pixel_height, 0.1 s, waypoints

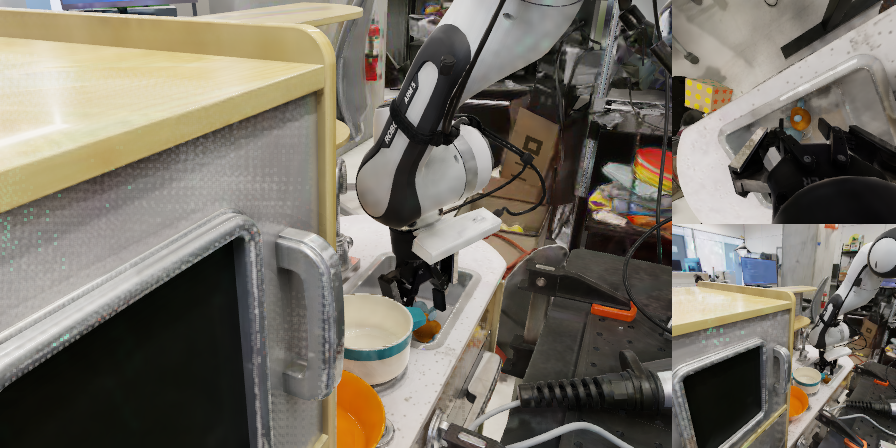R 140 517 783, 16 99 -3, -80 11 -58, 64. Camera 563, 0 42 91, 100 0 0

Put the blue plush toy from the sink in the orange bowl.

R425328020501498500499
